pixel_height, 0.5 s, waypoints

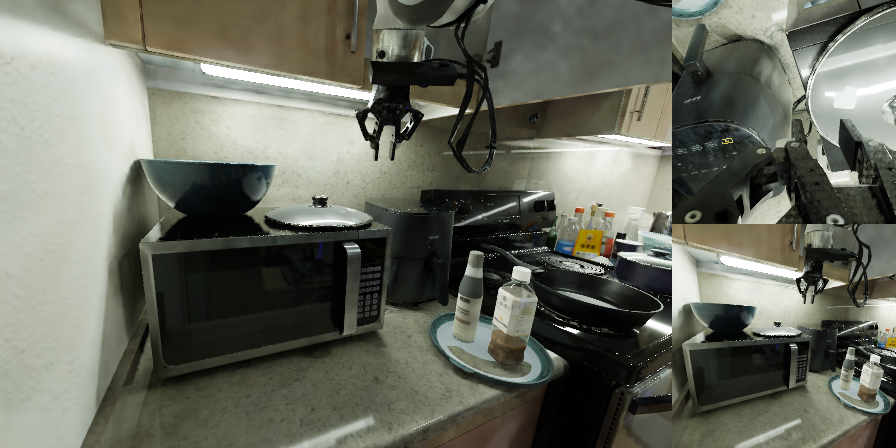R 101 -28 599, 2 92 38, -100 6 -8, 30. Camera 413, 1 21 98, 100 -5 0

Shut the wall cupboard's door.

R434142467489476490494
